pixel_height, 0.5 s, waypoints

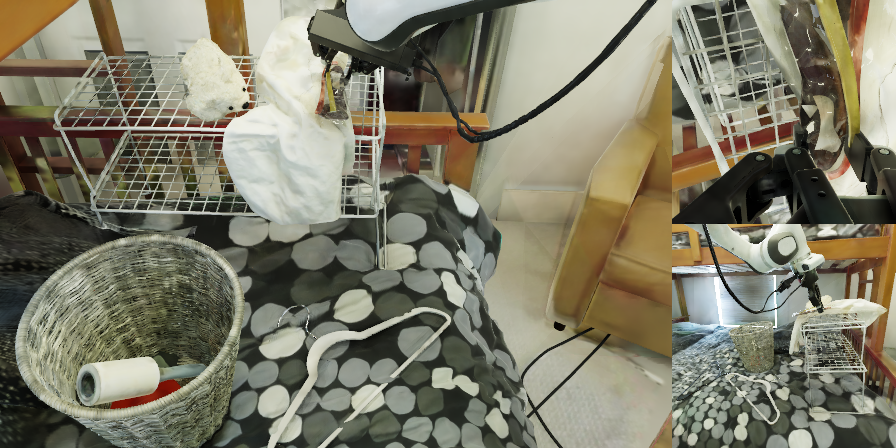R 3 392 873, -23 88 41, -94 -31 13, 32. Camera 807, 0 64 77, 100 0 0

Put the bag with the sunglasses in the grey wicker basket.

R338044466500500500469
